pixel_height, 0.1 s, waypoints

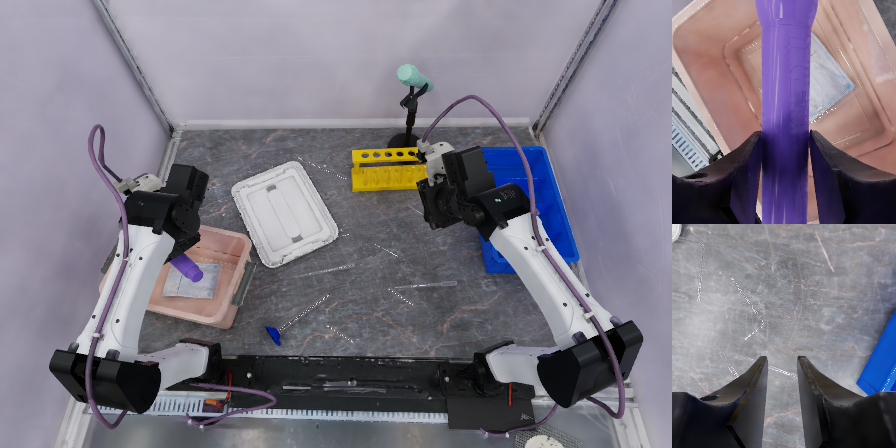R 175 742 449, -26 77 59, 92 0 40, 23. L -367 736 371, -58 75 30, 65 21 73, 33. Camera 967, -3 87 50, 100 4 0

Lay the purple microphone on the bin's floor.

R431213225500500500501 L166252233498499503467
